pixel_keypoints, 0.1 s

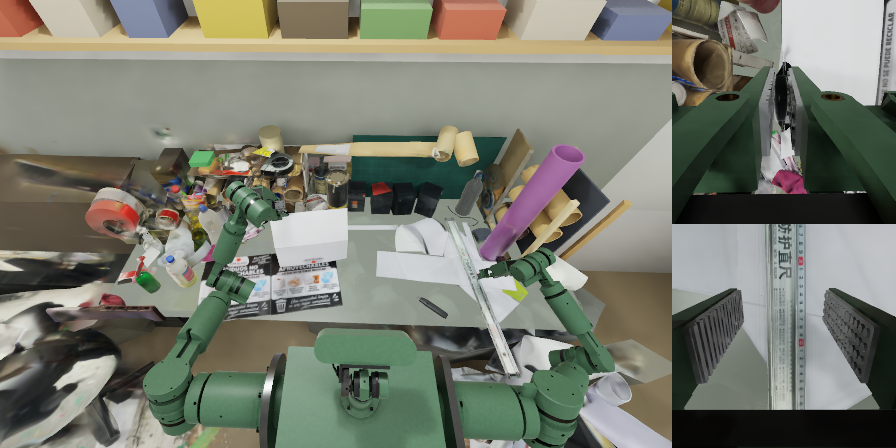R 616 211 1197, -1 33 94, 100 -6 3, 54. L -200 -42 1109, 19 13 97, 12 98 -15, 8. Camera 1190, -1 -62 -79

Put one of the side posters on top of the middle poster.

R666569500640578500660576500 L423481508437494508436487506
